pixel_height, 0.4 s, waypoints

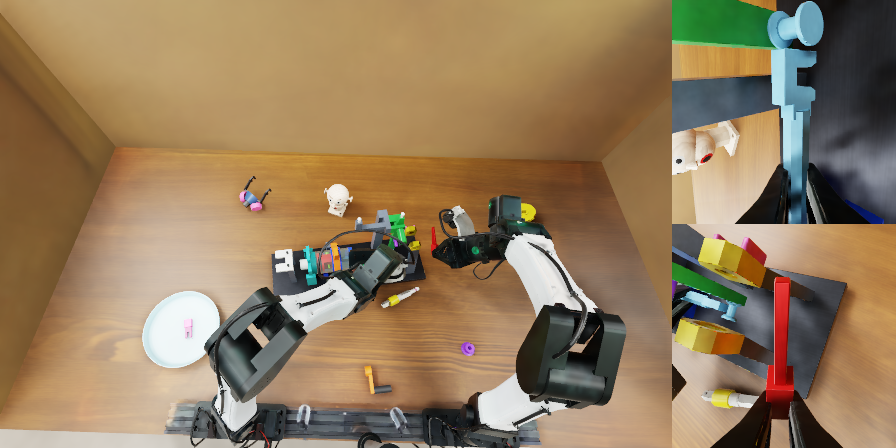R 249 776 351, -54 80 26, 81 42 41, 11. L 74 829 362, 11 70 71, 9 70 -71, 11. Camera 895, 0 87 49, 100 0 0

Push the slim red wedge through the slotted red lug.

R438253119500500500489 L364255085502499489489
